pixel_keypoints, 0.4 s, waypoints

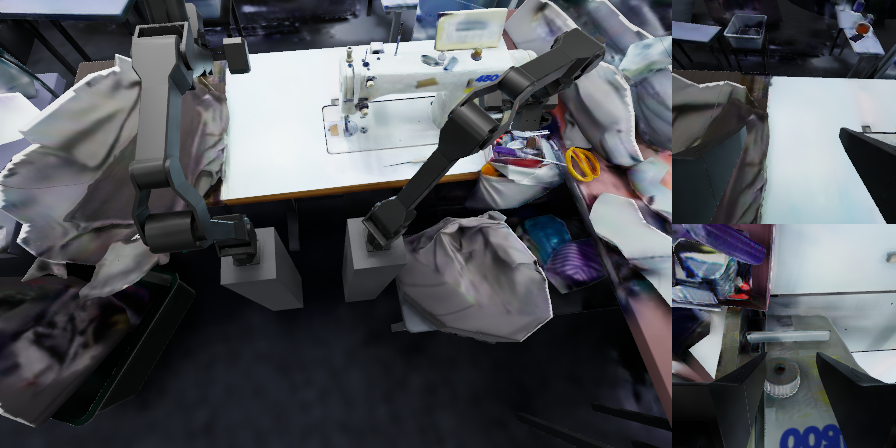R 419 -300 791, -13 -4 99, -99 8 -13, 44. L -271 -352 658, -8 -47 88, 99 -10 4, 85. Camera 774, 0 -36 -93

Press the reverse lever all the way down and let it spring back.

R660325540646334525635337539 L357256500400253500350259500
